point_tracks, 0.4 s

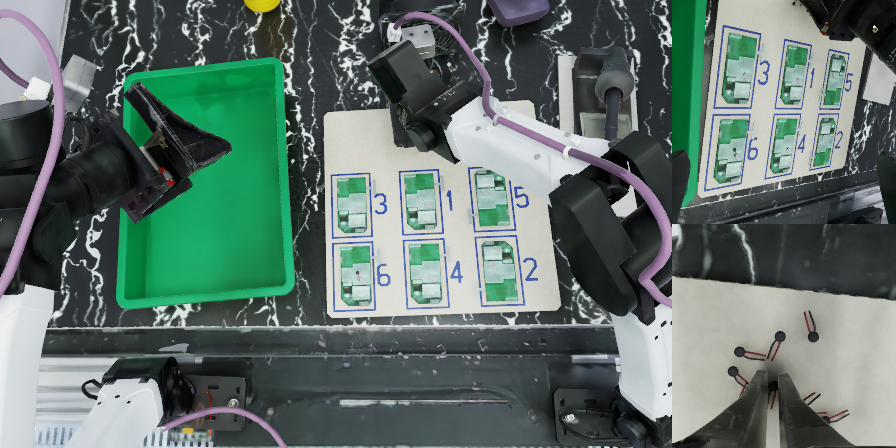R 117 -151 908, -1 -31 95, 99 -15 -4, 4. L -156 -70 659, 49 -46 74, 65 -37 -66, 87. Camera 850, -8 -30 -95
0: (423.7, 139.7, 0.794)
1: (404.1, 127.4, 0.908)
2: (419.4, 124.9, 0.908)
10: (114.1, 208.9, 0.570)
11: (221.4, 139.1, 0.624)
12: (173.9, 181.4, 0.694)

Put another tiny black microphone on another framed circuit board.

0: (424.2, 130.8, 0.761)
1: (402.7, 116.3, 0.874)
2: (417.0, 114.1, 0.874)
10: (114.1, 208.7, 0.570)
11: (221.6, 138.7, 0.623)
12: (173.7, 181.3, 0.694)
